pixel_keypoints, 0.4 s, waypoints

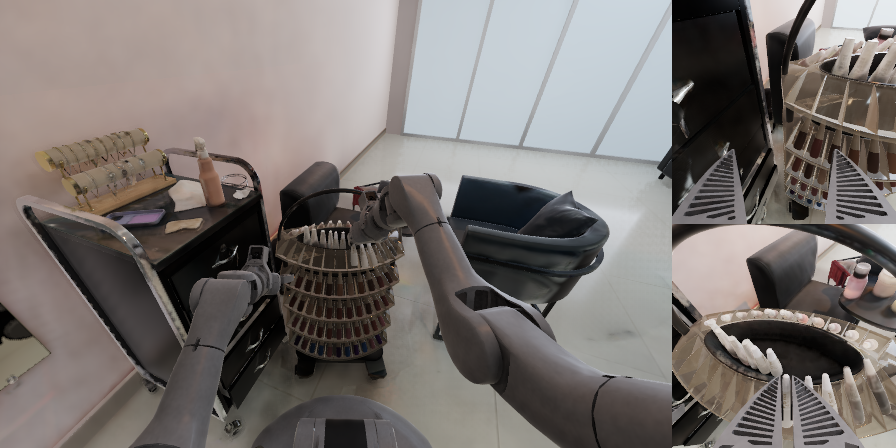R 59 59 881, -23 31 92, 96 -7 26, 11. L -205 169 873, -1 10 99, 100 2 1, 119. Base. Camera 1314, 1 -83 -55

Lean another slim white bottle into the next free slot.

R527512518514532514519531510 L427584500 B500500500
